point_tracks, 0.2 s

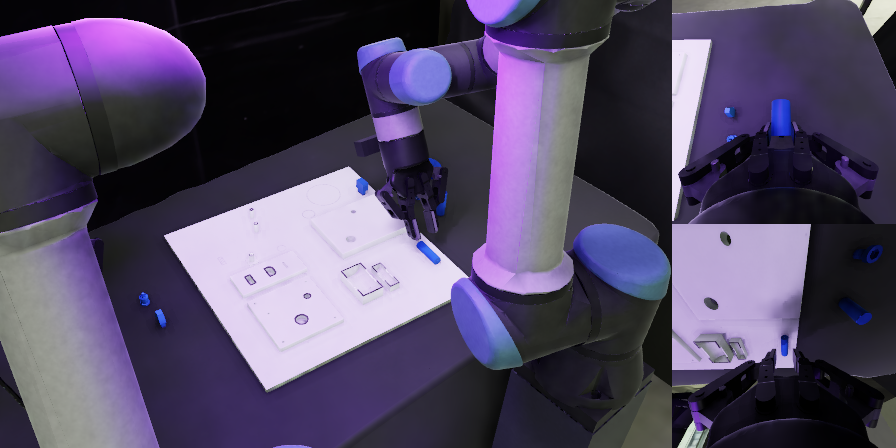R 143 2 1187, 26 93 26, 85 -34 39, 27. L -382 119 1052, 25 93 28, -85 35 -39, 30. Camera 835, 0 -76 -65
0: (405.6, 155.8, 1.156)
1: (410.7, 230.0, 1.178)
2: (433.6, 220.3, 1.196)
10: (46.3, 229.4, 1.018)
11: (58.6, 311.9, 1.042)
12: (92.7, 298.5, 1.062)

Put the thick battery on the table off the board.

0: (405.6, 155.9, 1.156)
1: (410.8, 230.1, 1.178)
2: (433.7, 220.3, 1.196)
10: (47.0, 230.9, 1.020)
11: (69.7, 309.2, 1.048)
12: (83.3, 303.9, 1.056)
